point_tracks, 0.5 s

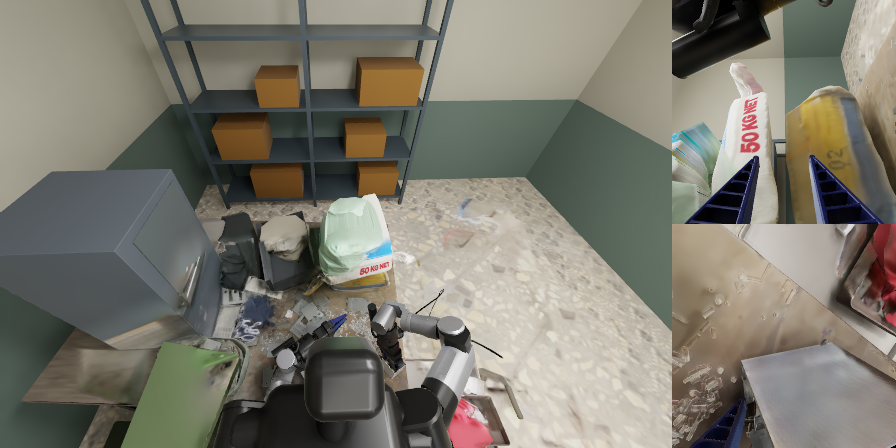R 242 606 1111, 24 84 49, 54 31 -78, 66. L 37 399 1071, 82 -41 40, -1 69 73, 38. Camera 1253, 1 -69 -72
0: (387.5, 345.4, 1.053)
1: (384.5, 355.0, 1.145)
2: (398.4, 369.4, 1.077)
10: (320.9, 334.7, 1.024)
11: (344.6, 321.0, 1.093)
12: (345.1, 315.3, 1.050)

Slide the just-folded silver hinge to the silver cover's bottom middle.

0: (386.1, 340.8, 1.044)
1: (383.1, 350.8, 1.137)
2: (397.0, 365.1, 1.069)
10: (320.9, 334.7, 1.023)
11: (344.6, 321.0, 1.093)
12: (345.1, 315.2, 1.050)
